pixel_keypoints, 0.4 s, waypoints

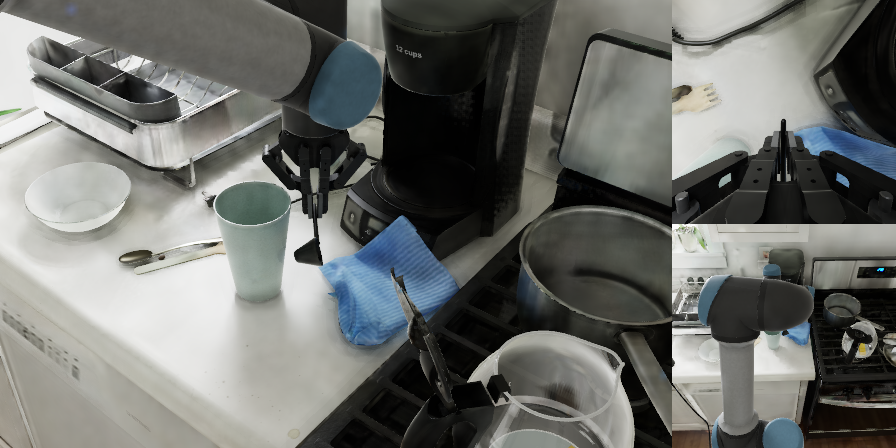R -26 -27 1021, -1 83 55, 100 -3 5, 5. Camera 684, 0 -79 -61

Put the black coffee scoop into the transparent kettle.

R547285250527399314546397314
